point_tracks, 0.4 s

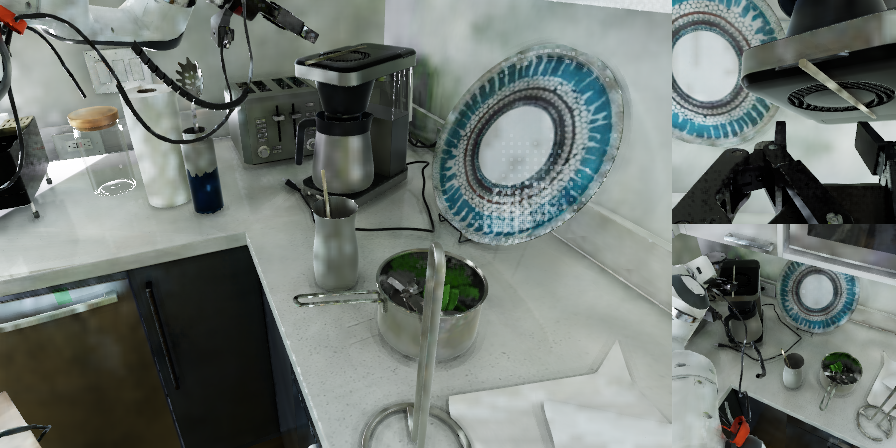R -56 -386 920, 81 31 50, -33 -48 82, 54. Camera 545, -2 -85 -52
0: (256.2, 2.4, 0.860)
1: (314.0, 37.6, 0.890)
2: (303.9, 32.8, 0.950)

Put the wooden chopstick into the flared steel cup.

0: (262.6, 4.2, 0.870)
1: (319.2, 39.4, 0.904)
2: (307.9, 34.3, 0.963)
